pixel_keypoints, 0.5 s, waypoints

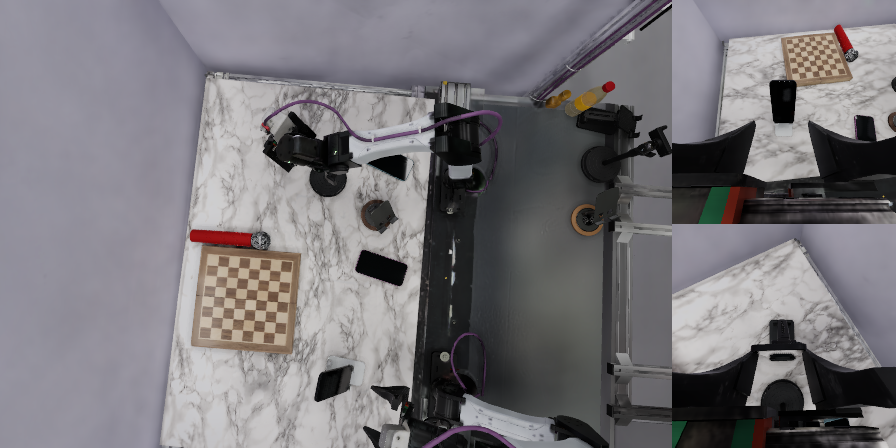R -140 -219 946, -66 -45 60, 57 -82 1, 71. L 79 416 781, -91 -14 39, 19 -98 9, 87. Camera 1054, 0 -8 -100

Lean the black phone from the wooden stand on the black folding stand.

R477402502438404502460356502 L589807500539743500531812502
